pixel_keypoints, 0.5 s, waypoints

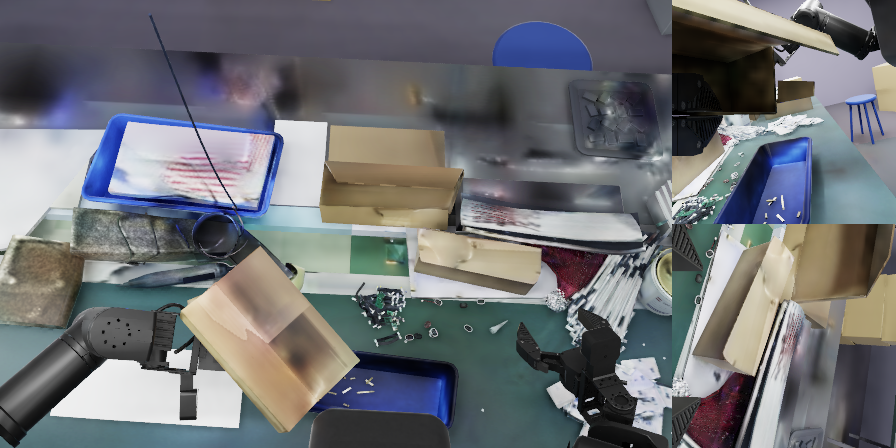R 391 169 1147, -18 -49 85, 97 -22 8, 108. L -63 236 1079, 97 11 20, -21 16 96, 3. Camera 1284, 1 -41 -91

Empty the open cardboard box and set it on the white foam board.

L358702496424713507427709514
